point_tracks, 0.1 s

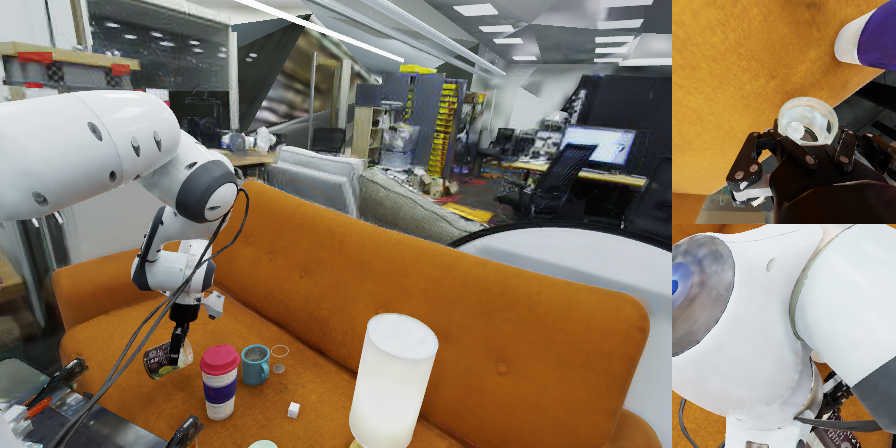R -451 375 934, -20 98 8, 26 14 -95, 84. Camera 791, 8 -94 -34
0: (183.5, 316.1, 0.924)
1: (180.2, 347.4, 0.984)
2: (172.9, 366.6, 0.885)

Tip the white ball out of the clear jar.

0: (189.2, 325.0, 0.942)
1: (176.2, 357.5, 0.976)
2: (172.3, 369.9, 0.915)
